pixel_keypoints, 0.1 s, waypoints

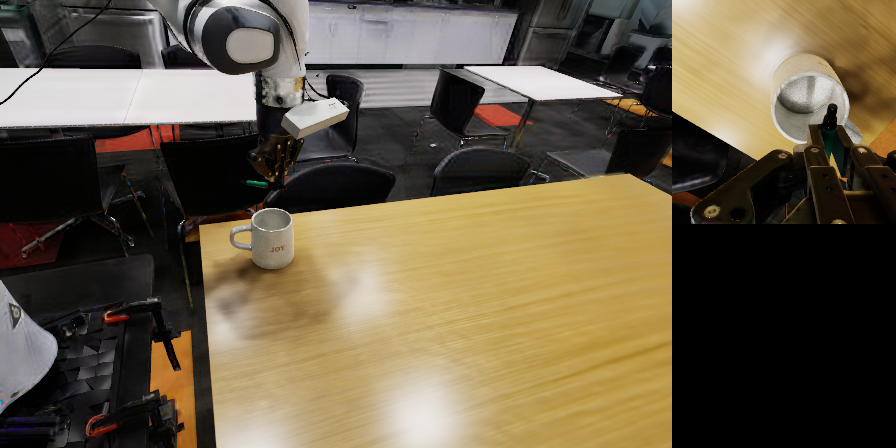R -119 -82 737, -11 79 61, -59 44 -67, 14. Camera 579, 9 -80 -59

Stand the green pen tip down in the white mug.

R438351508455440472448446484
